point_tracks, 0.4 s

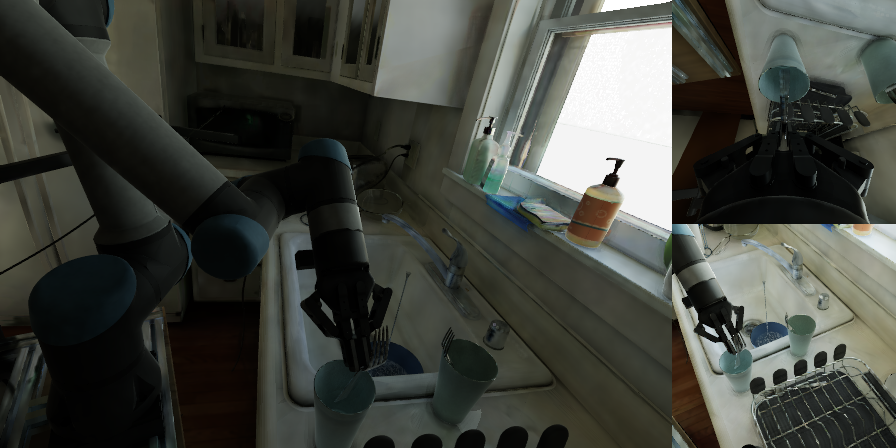R 27 165 417, 16 94 -31, 93 -4 37, 8. Camera 525, 14 -90 -42
0: (341.4, 262.1, 0.455)
1: (347.1, 355.5, 0.412)
2: (367.1, 351.4, 0.422)

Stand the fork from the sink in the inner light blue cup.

0: (333.7, 295.7, 0.489)
1: (340.9, 384.4, 0.448)
2: (354.1, 381.2, 0.455)
